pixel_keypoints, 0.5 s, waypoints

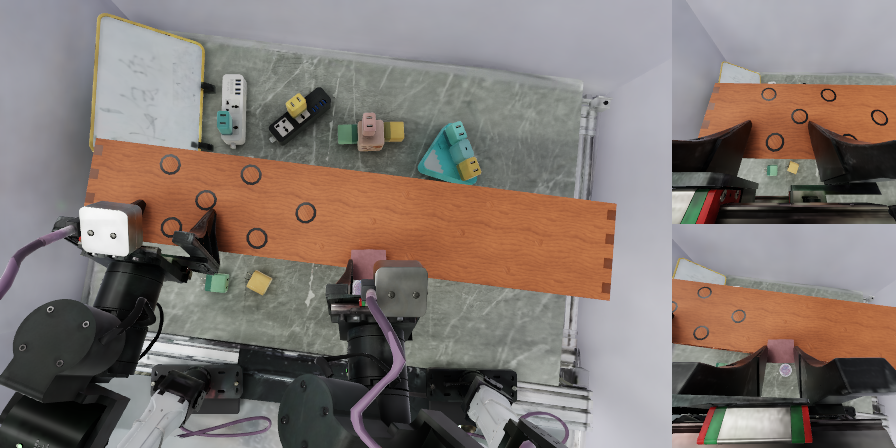R 41 53 447, 1 -85 52, 100 -1 -3, 44. L -210 -16 467, 10 -91 41, 99 11 0, 91. Camera 853, 1 -7 -100

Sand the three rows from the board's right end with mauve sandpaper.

R541724484516567480556566484 L315624542388503559304488554
